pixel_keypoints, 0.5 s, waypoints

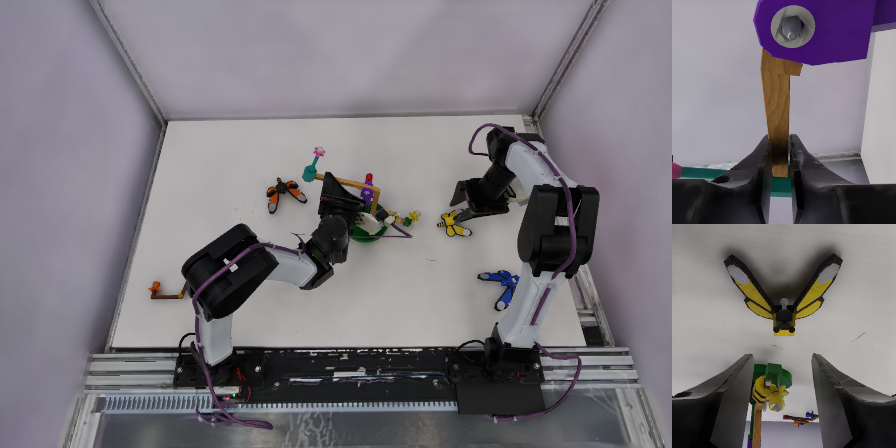R 312 -33 1028, -13 49 86, 15 87 -47, 46. L -12 -103 948, 15 -87 47, -13 46 88, 12. Camera 968, -3 -48 -88

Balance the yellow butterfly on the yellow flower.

R643439498618462500626498496 L487500497495436493496429504
